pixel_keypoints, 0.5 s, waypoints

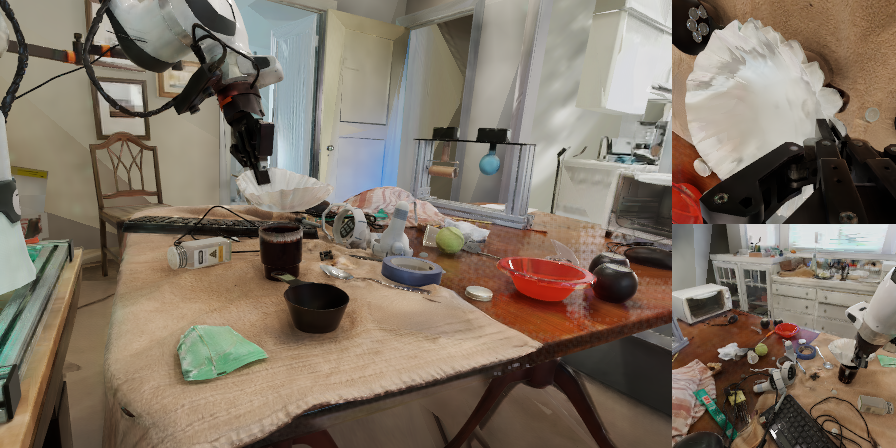R -132 -81 695, 27 96 -7, -61 23 76, 6. Camera 243, 6 -97 -22

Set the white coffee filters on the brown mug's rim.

R407336496428427498422433492
